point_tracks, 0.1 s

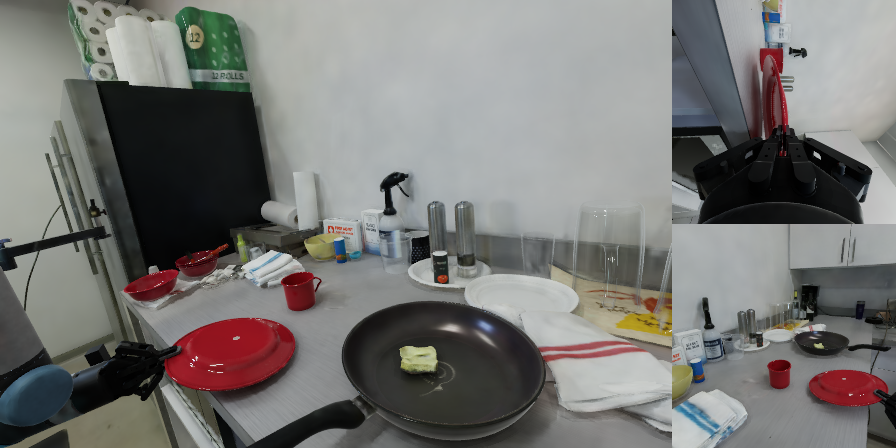R -328 262 593, 91 -31 27, -25 -93 -26, 4. Camera 392, -14 -97 -22
0: (104.1, 383.1, 0.561)
1: (173.9, 360.4, 0.597)
2: (169.2, 350.6, 0.590)

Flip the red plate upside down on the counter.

0: (103.6, 384.4, 0.560)
1: (173.1, 360.8, 0.595)
2: (169.2, 352.6, 0.590)
